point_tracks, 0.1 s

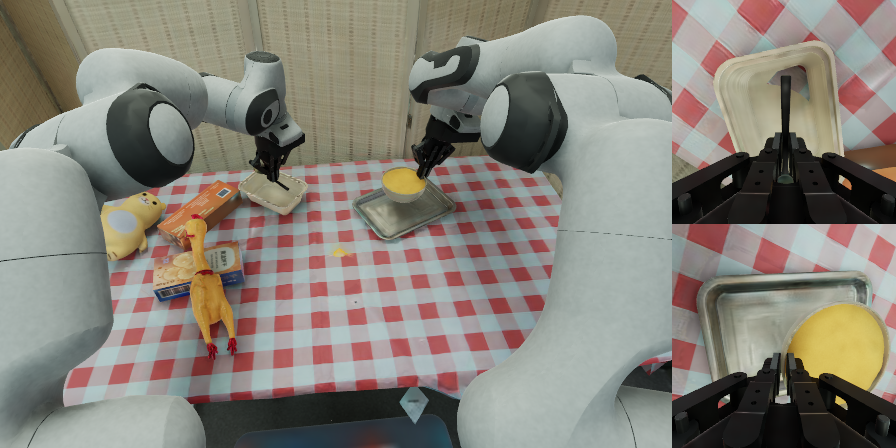R 229 -137 1031, -22 75 62, -88 12 -46, 6. L -169 -133 1064, -6 64 76, -70 52 -49, 6. Camera 762, -2 -70 -72
0: (441.5, 130.0, 0.957)
1: (427.8, 171.2, 1.037)
2: (420.0, 171.8, 1.025)
10: (270.0, 138.3, 0.972)
11: (269.2, 176.6, 1.057)
12: (276.8, 172.2, 1.070)

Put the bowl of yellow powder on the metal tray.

0: (440.0, 135.2, 0.967)
1: (425.8, 175.7, 1.046)
2: (419.8, 176.2, 1.037)
10: (270.2, 147.8, 0.987)
11: (270.3, 184.7, 1.072)
12: (275.9, 181.2, 1.083)
